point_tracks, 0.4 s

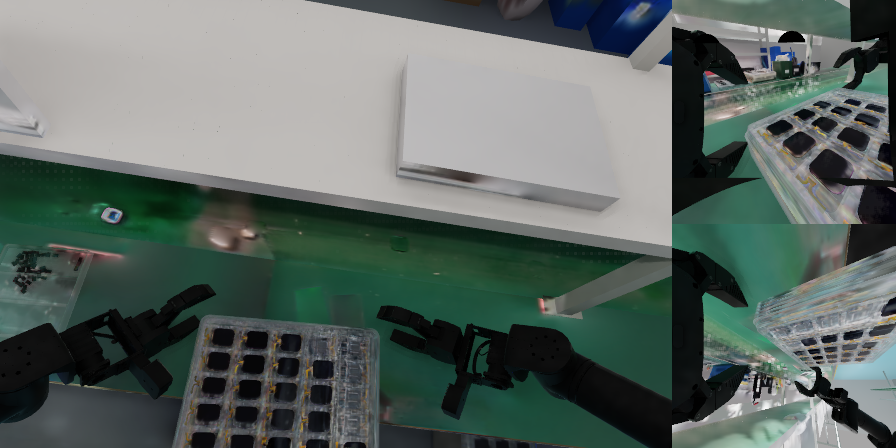R 95 213 845, -83 -15 54, -35 -61 -71, 107. L -268 167 826, 56 -27 78, -46 69 56, 107. Camera 912, 11 -46 -88
0: (432.2, 338.3, 0.780)
1: (386.7, 333.5, 0.890)
2: (370.9, 308.1, 0.800)
10: (159.0, 329.1, 0.732)
11: (202.9, 318.5, 0.862)
12: (219.3, 284.4, 0.790)

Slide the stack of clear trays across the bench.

0: (432.0, 343.5, 0.776)
1: (386.1, 338.6, 0.885)
2: (369.9, 313.9, 0.794)
10: (155.2, 330.7, 0.728)
11: (201.2, 321.6, 0.857)
12: (218.7, 289.0, 0.783)
